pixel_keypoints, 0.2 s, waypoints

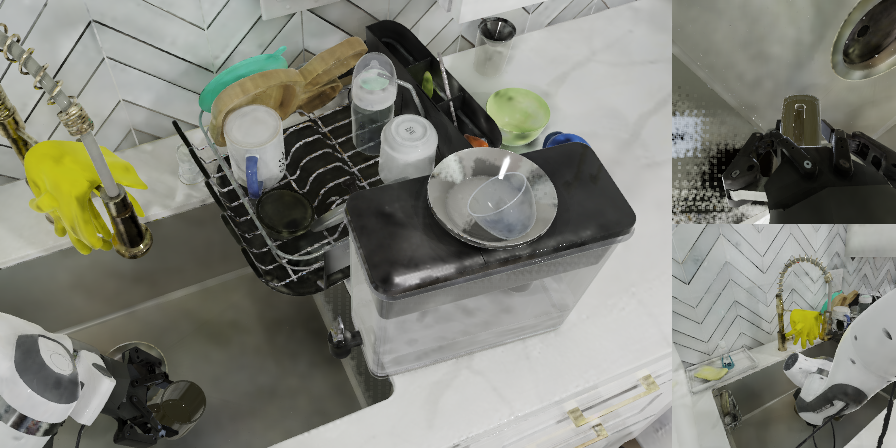R -249 286 1015, 57 45 68, -10 -79 60, 67. Camera 832, -1 -57 -82

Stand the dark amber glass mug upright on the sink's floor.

R271740538343781536344738510
